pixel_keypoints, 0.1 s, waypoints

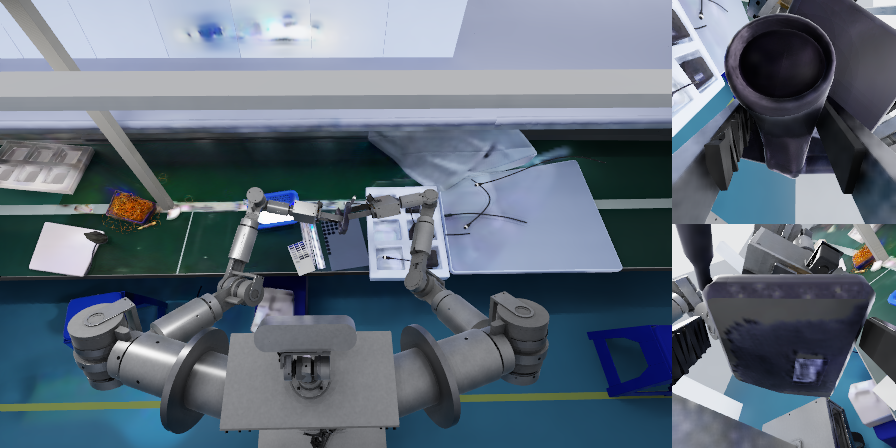R 52 -40 1319, -98 20 -2, -7 -24 97, 96. L 9 -17 1345, 98 18 5, 9 -18 -98, 39. Camera 1563, 1 -49 -87

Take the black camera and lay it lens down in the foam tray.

R545474500515490499512480500 L471484500503493514502494486
